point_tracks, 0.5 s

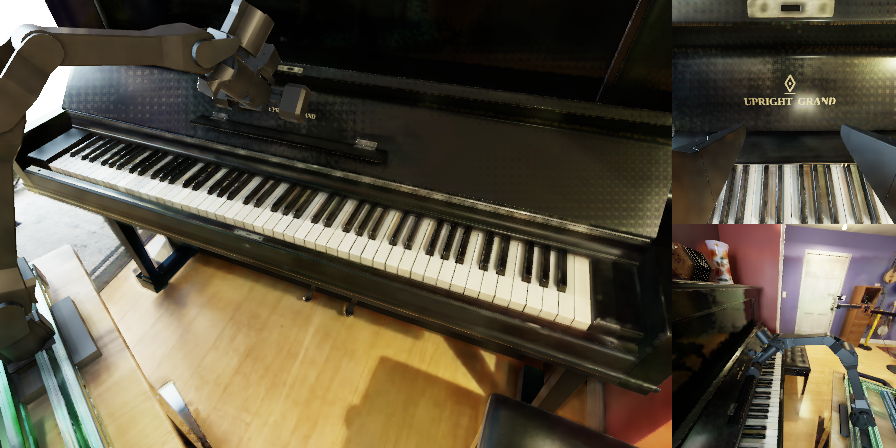R -116 -227 779, 31 6 95, 91 26 -32, 86. Camera 550, -6 -71 -71
0: (245.7, 86.6, 0.665)
1: (255.4, 106.0, 0.796)
2: (301.1, 114.9, 0.762)

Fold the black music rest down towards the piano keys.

0: (220.2, 75.8, 0.601)
1: (235.4, 98.9, 0.731)
2: (284.4, 108.0, 0.697)
